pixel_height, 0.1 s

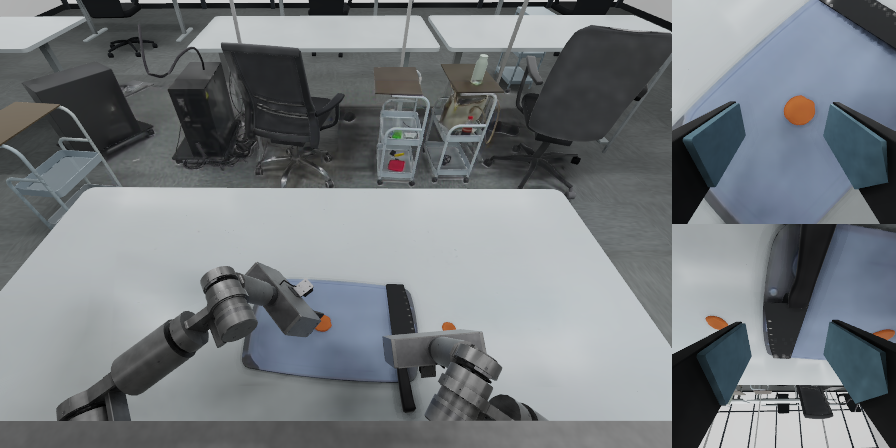R 158 643 274, -4 89 46, -100 0 -9, 59. L -67 647 356, 38 86 33, 64 1 -77, 63. Base. Camera 729, 0 73 69, 100 0 0

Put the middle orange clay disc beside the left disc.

R412343087499504500501 L310307082500500500501 B500500500
